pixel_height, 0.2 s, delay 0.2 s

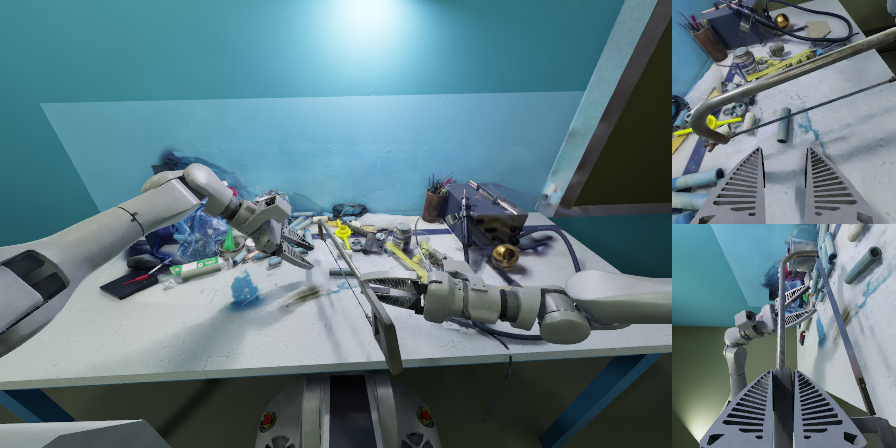R 61 412 408, -96 5 26, 5 100 0, 26. L -84 483 590, 64 74 20, 8 20 -98, 57. Base. Camera 577, -1 54 84, 100 1 0

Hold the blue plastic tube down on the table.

R368287161494505505474 L314259078503507502501 B500500500
